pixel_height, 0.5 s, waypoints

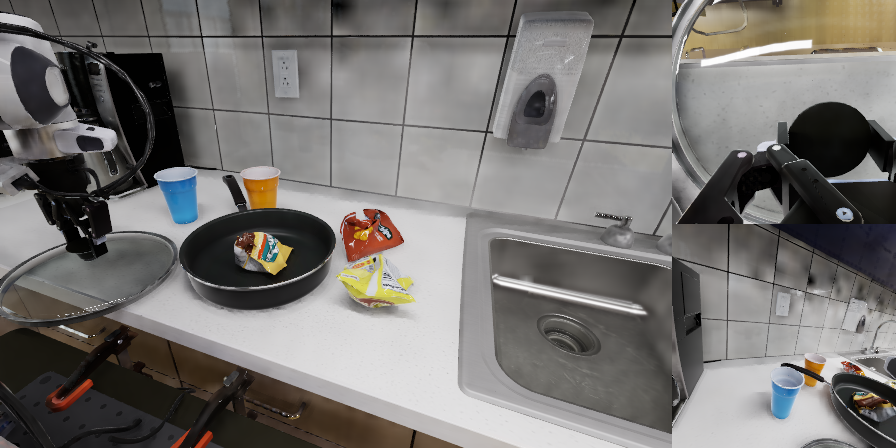R -433 310 492, -1 100 -1, -93 -1 36, 59. Camera 370, 1 46 89, 100 -1 0

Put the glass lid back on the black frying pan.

R111175192501498498460
